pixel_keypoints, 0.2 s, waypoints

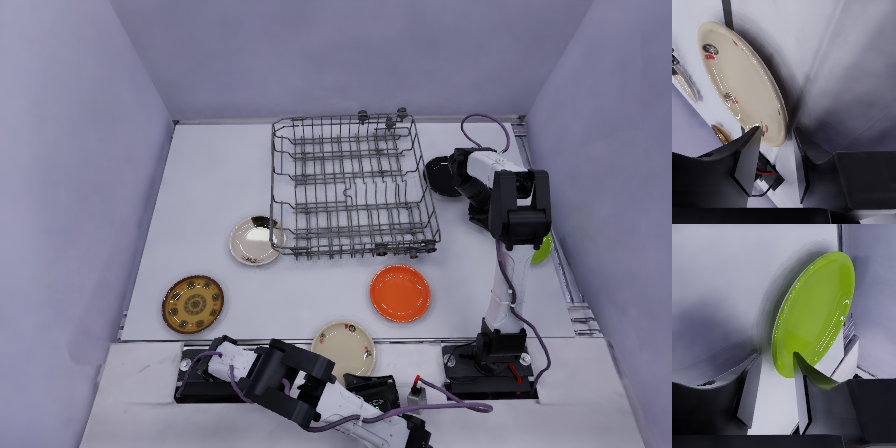R 440 5 1072, 70 47 54, 64 -6 -77, 33. L 35 355 862, -11 -22 97, 18 96 23, 33. Camera 953, 0 -50 -87

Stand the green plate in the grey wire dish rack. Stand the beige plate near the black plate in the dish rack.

R638472501652505499667503505 L525795508517751506513724508
